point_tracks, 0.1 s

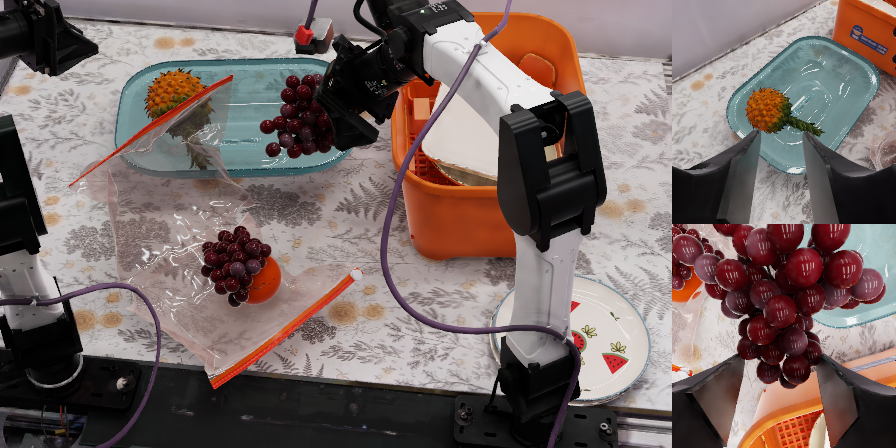R 10 -134 1382, -63 31 71, 27 -77 58, 61. L -334 -248 1371, 73 -36 58, 67 54 -51, 34. Camera 1145, 0 -67 -74
0: (404.3, 87.6, 1.297)
1: (334.9, 146.1, 1.358)
2: (351.2, 102.7, 1.405)
10: (0.5, 60.8, 1.302)
11: (95.0, 45.7, 1.357)
12: (72.7, 27.6, 1.385)

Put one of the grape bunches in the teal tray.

0: (409.2, 70.8, 1.327)
1: (341.3, 116.6, 1.395)
2: (348.7, 96.1, 1.420)
10: (0.6, 60.8, 1.302)
11: (94.8, 45.5, 1.358)
12: (73.0, 27.8, 1.385)
